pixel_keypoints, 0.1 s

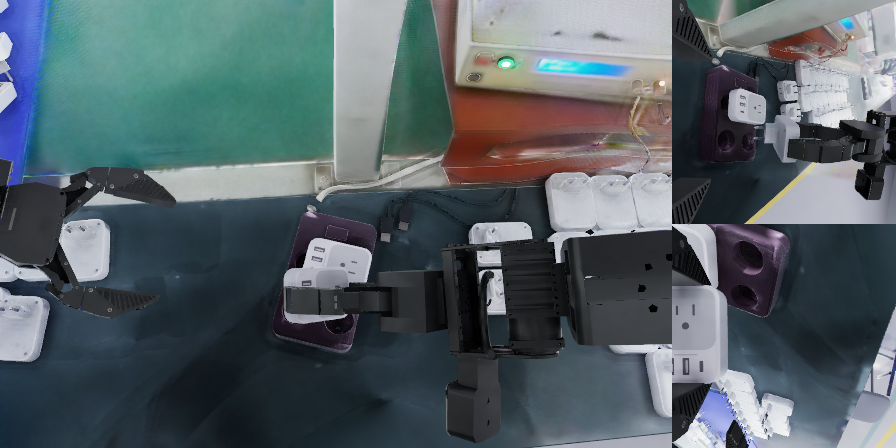R -25 82 625, -72 7 69, -69 -3 -72, 82. L -181 32 621, 88 20 43, -10 97 -24, 102. Camera 757, 0 -32 -95

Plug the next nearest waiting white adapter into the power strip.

R558616491502612478461614533 L224514487329619515349467486
